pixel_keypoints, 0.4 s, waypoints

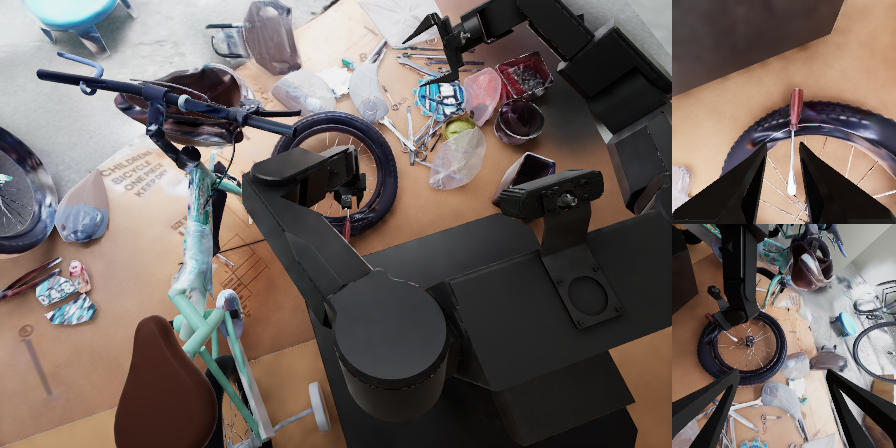R 178 -358 750, -83 28 49, -45 -85 -28, 95. L 45 -56 1002, 14 70 70, -99 6 14, 37. Camera 1075, 0 -31 -95

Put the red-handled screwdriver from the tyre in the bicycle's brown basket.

R635215500589299501569220498 L514419531502467524522468532
